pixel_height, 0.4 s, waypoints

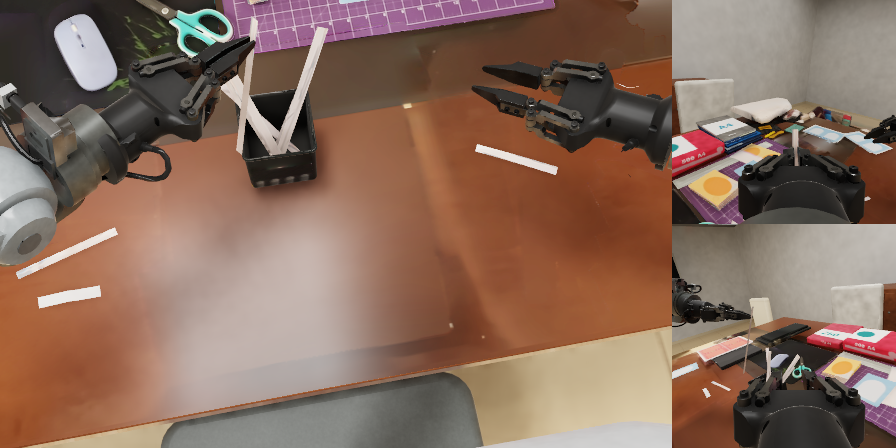R 156 801 403, -88 26 41, 45 15 88, 28. L -89 758 421, 68 23 69, 73 -9 -68, 7. Camera 1061, 0 95 30, 100 0 0

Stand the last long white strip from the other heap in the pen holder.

R487081260500500500501 L259034304503499493493
